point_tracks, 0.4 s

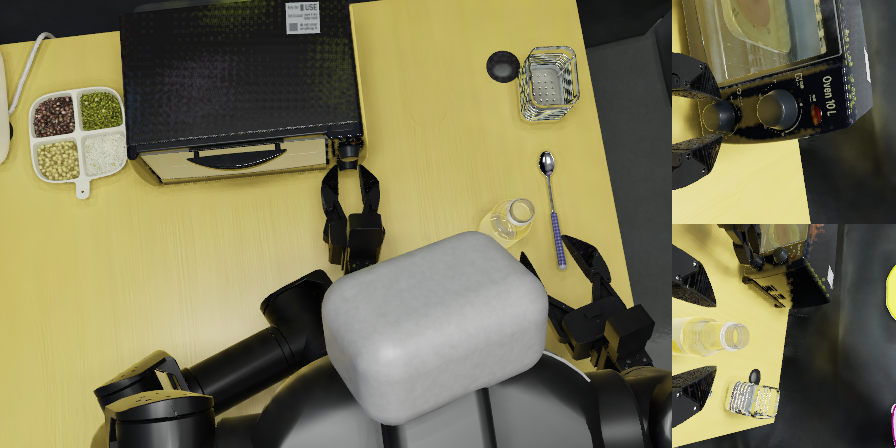R 295 34 1139, -34 -75 57, 93 -37 6, 59. L 20 -86 1304, -6 -83 56, 100 -1 9, 33. Camera 1339, 0 -18 -98
0: (587.8, 317.3, 1.071)
1: (518.7, 258.3, 1.137)
2: (569.7, 237.6, 1.142)
10: (353.7, 232.5, 1.237)
11: (364.5, 170.8, 1.307)
12: (332.0, 171.0, 1.302)

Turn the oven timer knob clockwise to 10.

0: (587.9, 317.2, 1.071)
1: (518.6, 258.4, 1.137)
2: (569.9, 237.5, 1.142)
10: (352.9, 232.2, 1.239)
11: (368.5, 170.5, 1.309)
12: (326.5, 170.7, 1.303)
